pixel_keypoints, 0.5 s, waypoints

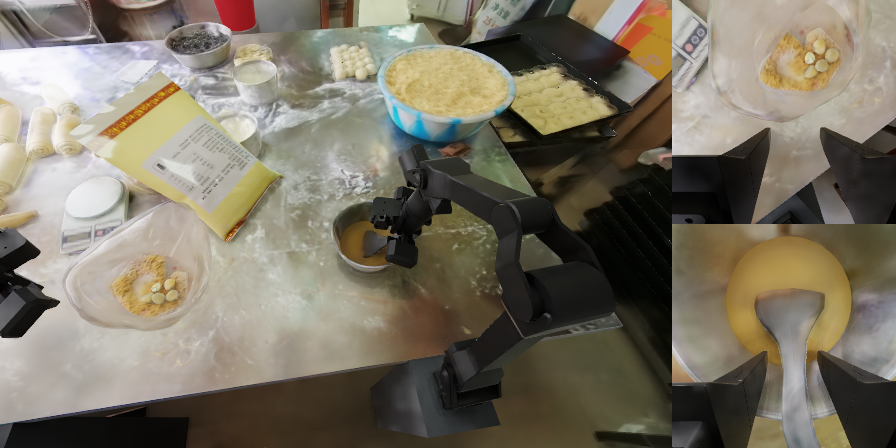R 133 37 695, -23 49 84, 22 -82 53, 46. L -505 123 509, 11 39 91, 85 44 -29, 46. Camera 664, 0 -55 -84

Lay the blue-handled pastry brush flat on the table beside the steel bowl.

R579484500556530516557516485 L130585500219621502199594499
